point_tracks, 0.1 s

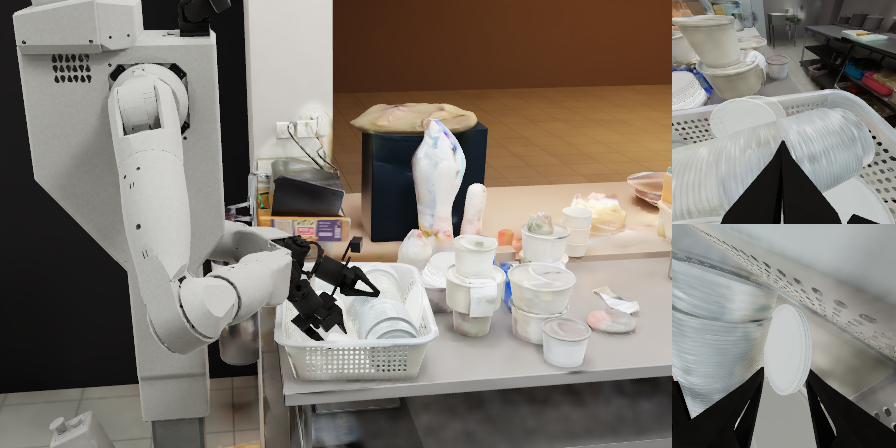R -3 256 1809, 54 74 40, -73 65 -21, 48. L 90 160 1865, 90 44 -2, -17 32 -93, 0. Camera 936, 0 -94 -34
0: (305.2, 300.2, 1.760)
1: (345.7, 327.1, 1.816)
2: (323.8, 347.5, 1.802)
10: (328.3, 269.9, 1.867)
11: (374.0, 294.2, 1.856)
12: (375.1, 290.8, 1.874)

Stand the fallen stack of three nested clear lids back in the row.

0: (305.2, 302.0, 1.762)
1: (344.7, 329.7, 1.817)
2: (324.4, 348.5, 1.803)
10: (326.9, 273.6, 1.871)
11: (371.8, 299.2, 1.862)
12: (372.9, 295.6, 1.880)
